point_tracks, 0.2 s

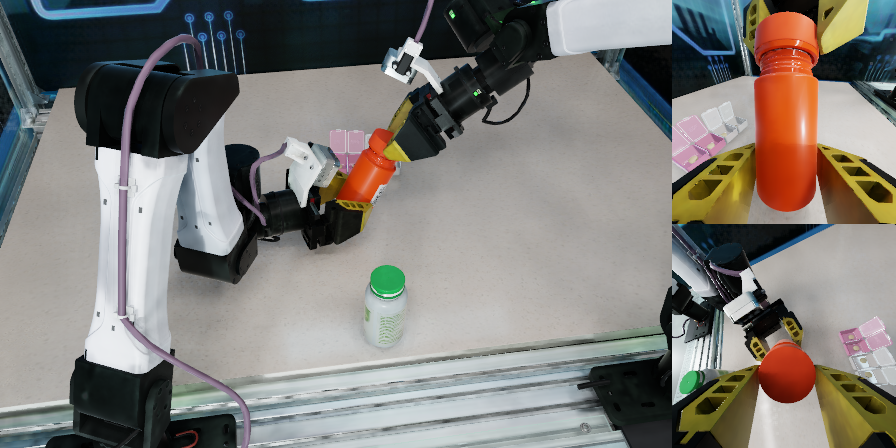R 76 -107 779, -77 51 39, 11 -50 86, 51. L 29 -37 824, 91 -20 35, 39 64 -66, 52. Camera 620, -1 -71 -70
0: (471.5, 89.7, 0.732)
1: (392.9, 154.1, 0.748)
2: (394.3, 133.8, 0.810)
10: (275.3, 214.4, 0.781)
11: (367.8, 214.0, 0.800)
12: (346.4, 182.5, 0.847)

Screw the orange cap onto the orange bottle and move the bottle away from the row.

0: (466.4, 98.1, 0.737)
1: (388.8, 161.7, 0.754)
2: (390.1, 141.9, 0.813)
10: (275.3, 214.5, 0.783)
11: (367.1, 212.6, 0.802)
12: (346.8, 182.8, 0.847)
